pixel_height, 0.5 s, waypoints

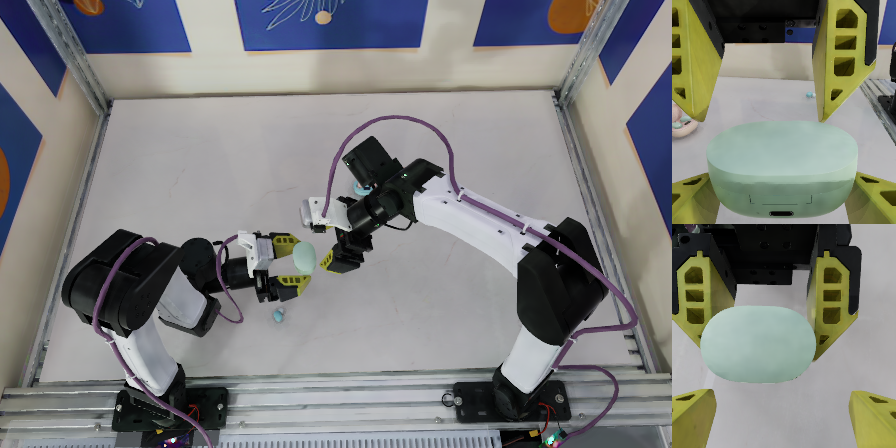R -37 799 423, -68 72 -13, -18 0 98, 67. L -72 827 403, 98 1 18, 18 -1 -98, 58. Camera 959, -1 86 51, 100 2 0

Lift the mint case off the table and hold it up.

R322242153498501499499 L303263131500500500491
